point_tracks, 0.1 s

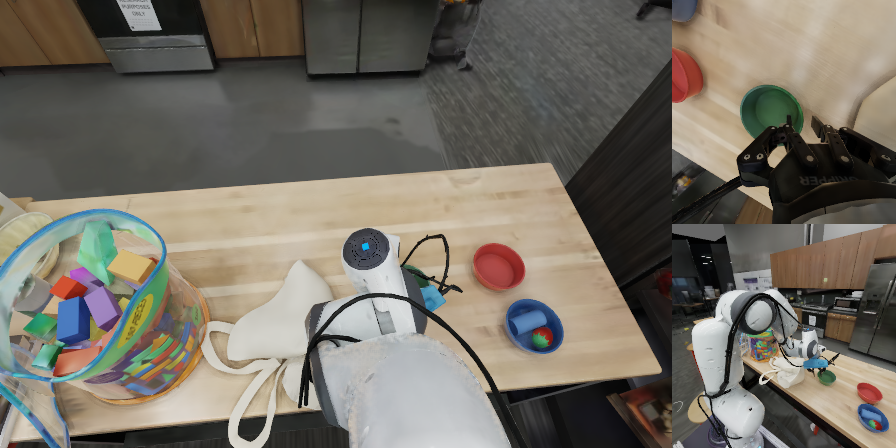R 110 172 818, 21 41 89, -83 56 -7, 41. Camera 826, 0 -53 -85
0: (379.6, 287.0, 0.712)
1: (396.0, 292.9, 0.820)
2: (373.9, 308.4, 0.816)

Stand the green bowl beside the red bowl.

0: (380.2, 286.7, 0.711)
1: (396.3, 292.6, 0.820)
2: (374.5, 308.0, 0.816)
